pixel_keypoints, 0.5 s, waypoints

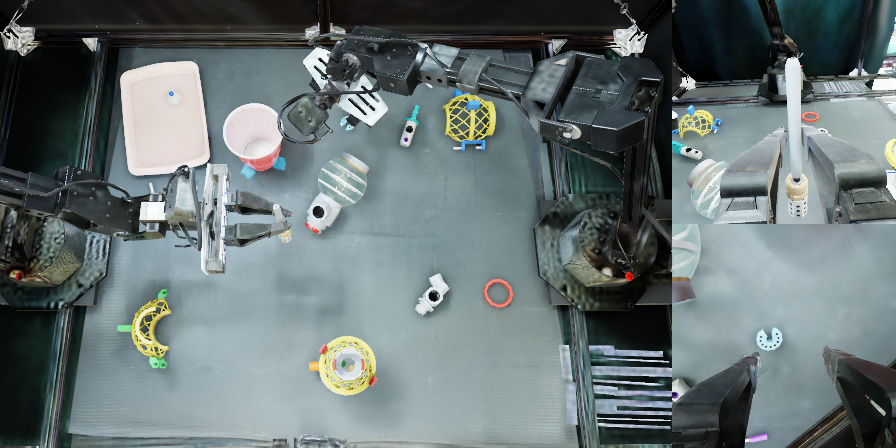R 7 -205 958, -14 19 97, -71 -70 3, 47. L -73 -5 754, 100 0 0, 0 96 -29, 5. Camera 934, 1 -27 -96

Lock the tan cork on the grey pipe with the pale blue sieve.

R515269498529342492497308503 L363495500448506501448484500
